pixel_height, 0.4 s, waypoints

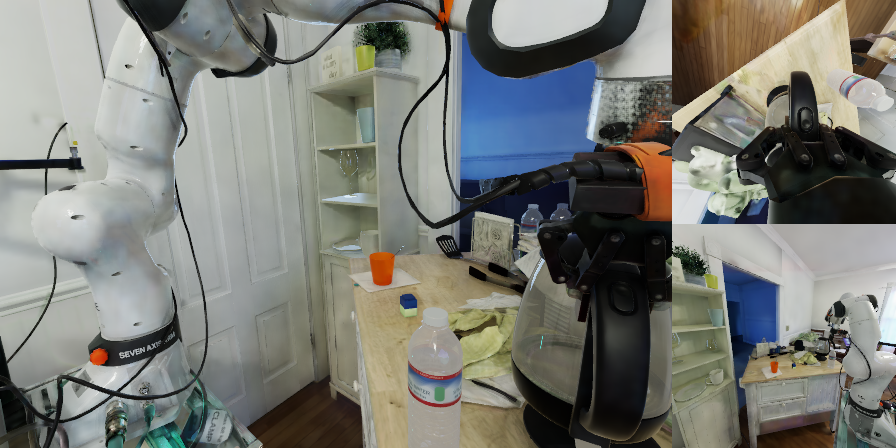R 260 164 296, 9 97 21, -88 -2 48, 40. Camera 385, -1 21 98, 100 5 0

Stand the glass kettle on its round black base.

R623347187499500499461
